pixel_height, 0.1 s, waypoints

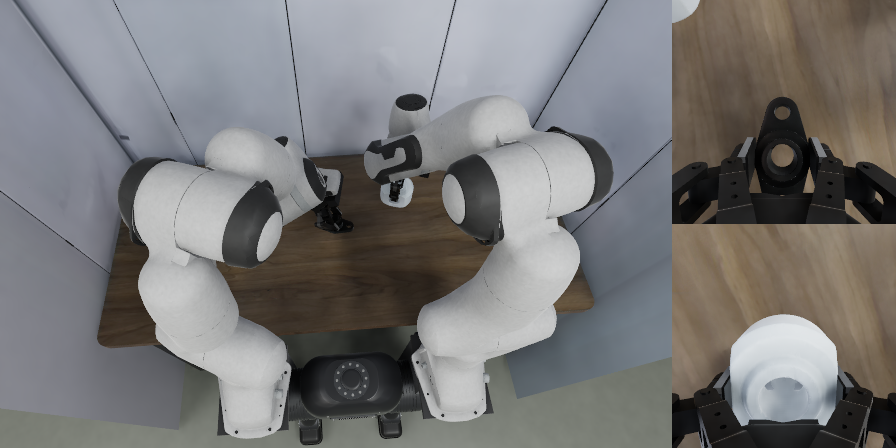R 162 991 663, 2 100 -3, -29 -2 -96, 67. L -19 1015 573, 40 92 -6, -14 0 -99, 40. Camera 1110, -1 88 48, 100 2 0

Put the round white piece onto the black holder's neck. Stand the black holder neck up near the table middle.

R396188125503501502460 L340223055500495502460
